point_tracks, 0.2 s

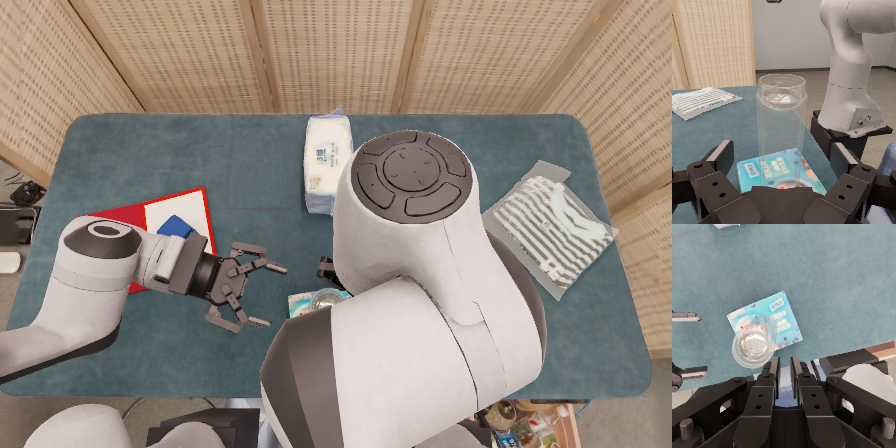R 40 92 525, -1 37 93, 97 24 -9, 11. L -104 125 662, 93 32 16, -25 90 -36, 85. Camera 868, 1 -36 -93
0: (374.2, 268.4, 0.414)
1: (354.2, 288.9, 0.527)
2: (376.7, 294.7, 0.524)
10: (206.0, 276.0, 0.643)
11: (265.7, 327.4, 0.644)
12: (284.2, 268.0, 0.681)

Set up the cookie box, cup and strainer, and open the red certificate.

0: (374.0, 268.2, 0.413)
1: (353.9, 288.6, 0.526)
2: (376.3, 294.4, 0.524)
10: (206.1, 275.9, 0.644)
11: (265.7, 327.3, 0.644)
12: (284.2, 267.9, 0.682)
